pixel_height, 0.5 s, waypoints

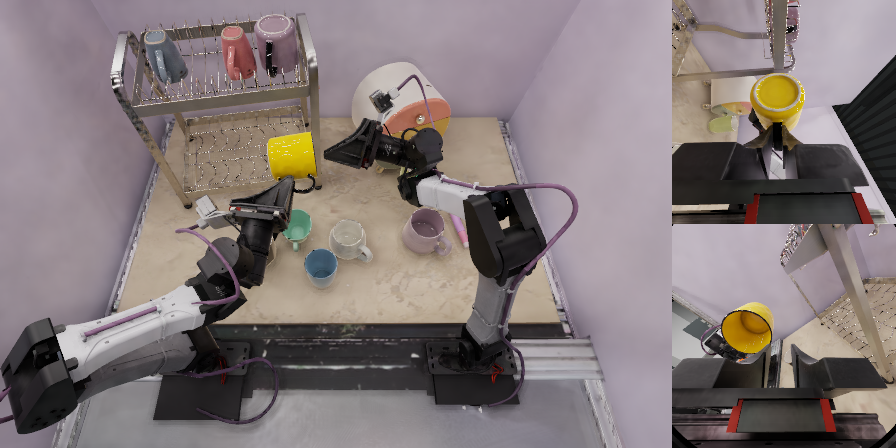R -9 566 492, -97 -22 13, -5 66 75, 33. L -93 535 386, 12 -16 98, -1 -99 -16, 13. Camera 858, 0 87 49, 100 -1 0

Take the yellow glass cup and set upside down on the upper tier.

R299172276501509449501 L234115436503484567487
